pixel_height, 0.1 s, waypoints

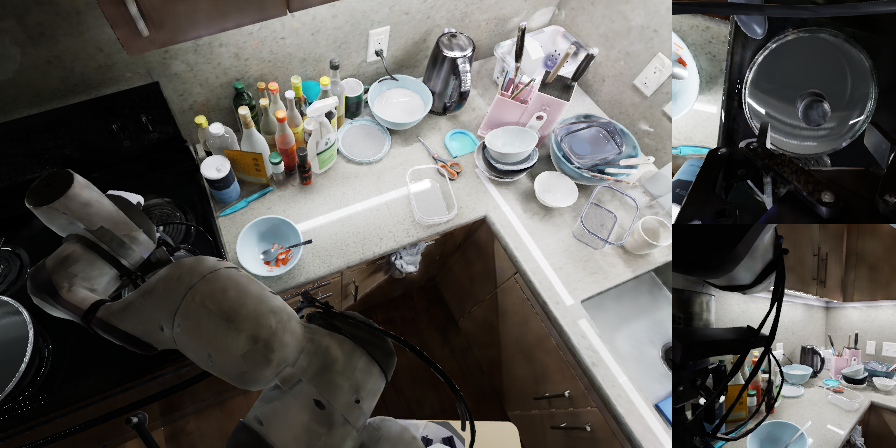R -413 803 297, 0 100 -1, -82 0 -57, 83. Camera 1211, 0 89 46, 100 0 0

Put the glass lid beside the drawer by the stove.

R155279341501501501478
